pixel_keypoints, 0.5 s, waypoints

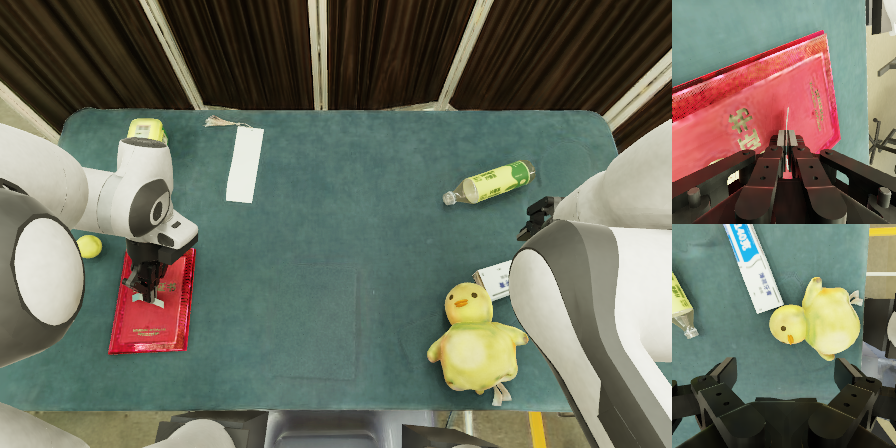R 273 63 560, 1 36 93, -6 93 -36, 85. L -384 144 815, -20 85 48, -23 44 -87, 2. Camera 846, 1 -37 -93

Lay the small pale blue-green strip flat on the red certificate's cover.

L314532503310611495321596509
